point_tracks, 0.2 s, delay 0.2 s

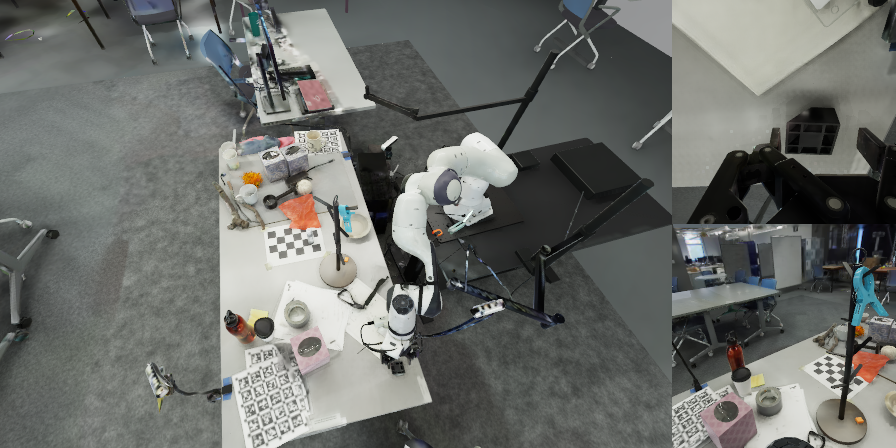R 236 531 1168, 7 82 57, 99 -14 8, 74. Camera 1298, 0 -55 -83
0: (399.9, 345.4, 1.099)
1: (386.3, 366.5, 1.164)
2: (410.5, 362.1, 1.172)

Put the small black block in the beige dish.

0: (398.6, 348.4, 1.105)
1: (384.9, 369.4, 1.168)
2: (408.9, 365.0, 1.177)
